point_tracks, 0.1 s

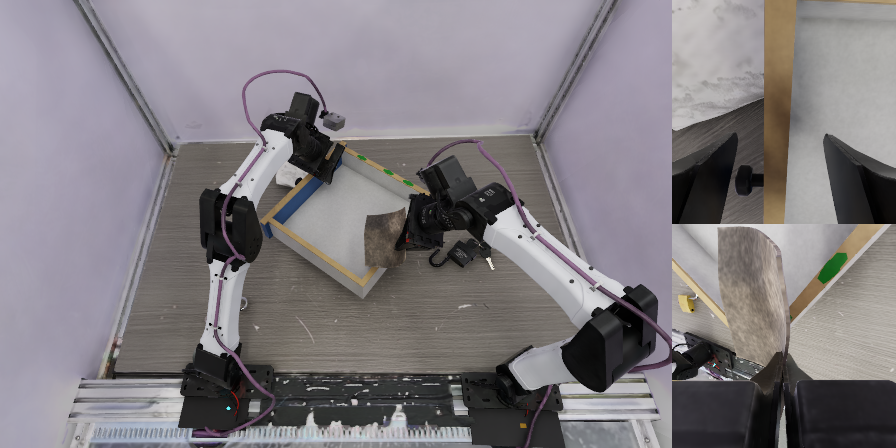R 136 41 844, -42 17 89, 89 26 37, 2. L -47 -136 1059, 35 12 93, 81 47 -36, 72. Camera 939, -5 -53 -85
0: (437.8, 235.6, 0.737)
1: (396.4, 242.5, 0.840)
2: (405.3, 245.0, 0.848)
10: (298.5, 160.4, 0.947)
11: (332.3, 179.9, 1.042)
12: (304.8, 165.2, 1.076)

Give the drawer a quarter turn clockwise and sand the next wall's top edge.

0: (437.7, 235.7, 0.737)
1: (396.9, 242.7, 0.840)
2: (404.8, 245.0, 0.847)
10: (294.3, 151.0, 0.900)
11: (333.4, 170.2, 0.994)
12: (298.7, 153.4, 1.030)
